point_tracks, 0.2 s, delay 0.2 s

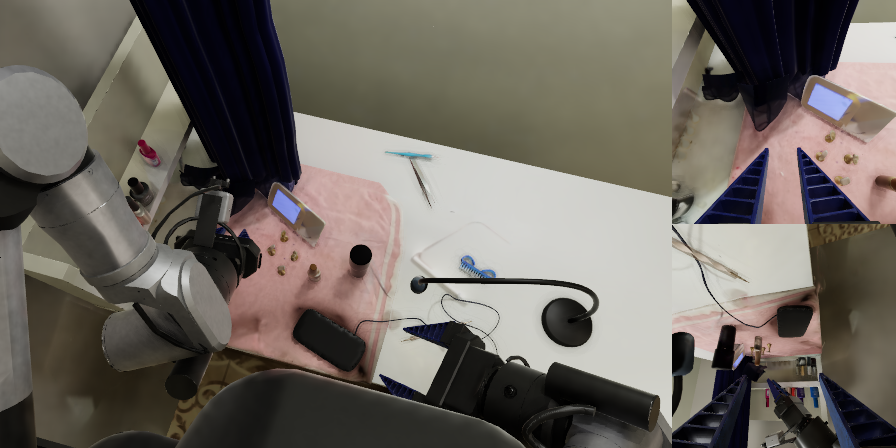R 91 191 676, -62 -8 78, -50 81 -31, 74. L -168 12 763, 5 -41 91, 99 16 2, 30. Camera 818, 0 -37 -93
0: (468.3, 384.2, 0.583)
1: (413.0, 326.7, 0.691)
2: (383.4, 384.9, 0.661)
10: (212.6, 267.5, 0.654)
11: (248.9, 233.5, 0.764)
12: (218.4, 228.6, 0.763)

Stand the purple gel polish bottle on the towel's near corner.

0: (468.3, 384.2, 0.583)
1: (413.2, 326.5, 0.691)
2: (383.2, 385.3, 0.661)
10: (213.3, 246.4, 0.616)
11: (236.6, 207.9, 0.726)
12: (203.8, 212.9, 0.721)
